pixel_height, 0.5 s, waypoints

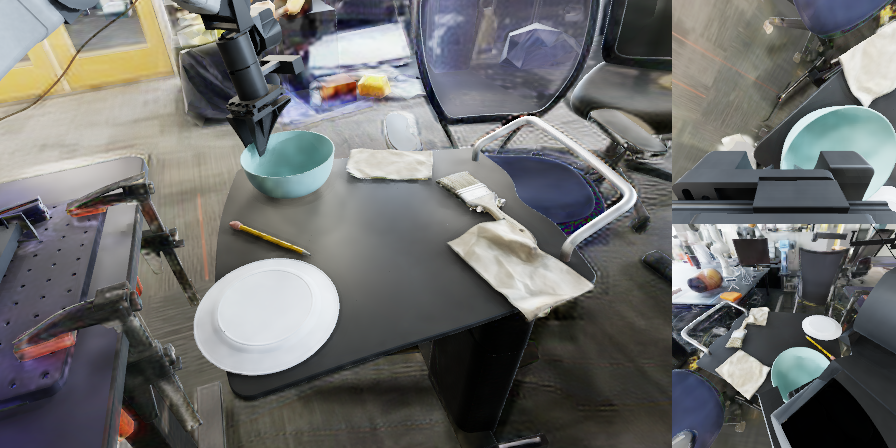R -184 363 700, 17 99 2, 76 -12 -64, 30. Camera 422, -5 62 78, 100 7 0

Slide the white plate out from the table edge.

R254124125502517505499
